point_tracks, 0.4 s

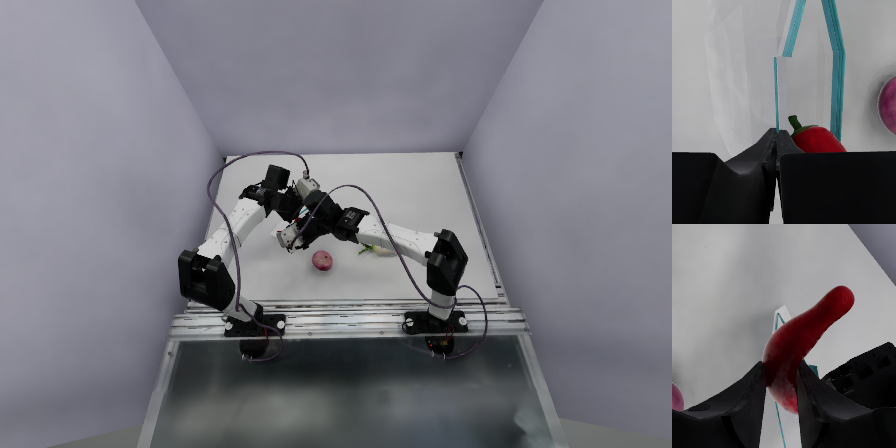R -139 29 840, -83 27 49, -39 -90 -16, 21. L -139 -31 923, 39 7 92, 66 68 -33, 1. Camera 951, -2 -50 -87
0: (322.6, 222.8, 0.781)
1: (295.1, 238.9, 0.843)
2: (289.7, 227.3, 0.836)
10: (275.9, 211.4, 0.813)
11: (298.3, 217.2, 0.920)
12: (294.6, 213.1, 0.927)

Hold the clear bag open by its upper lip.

0: (327.1, 225.6, 0.840)
1: (300.4, 238.5, 0.902)
2: (296.8, 231.0, 0.897)
10: (275.9, 211.4, 0.813)
11: (298.1, 217.0, 0.920)
12: (294.7, 213.2, 0.927)
